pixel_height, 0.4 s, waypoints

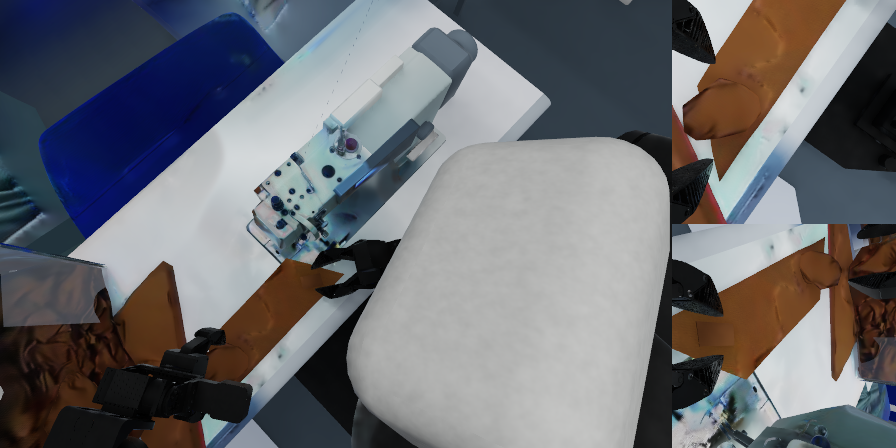R -38 842 68, -79 59 -17, -21 -1 98, 39. L -221 791 -106, 14 99 -3, -19 0 -98, 92. Camera 872, 0 98 21, 100 0 0

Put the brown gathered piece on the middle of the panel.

R352255048499494502501 L225366044500488500501
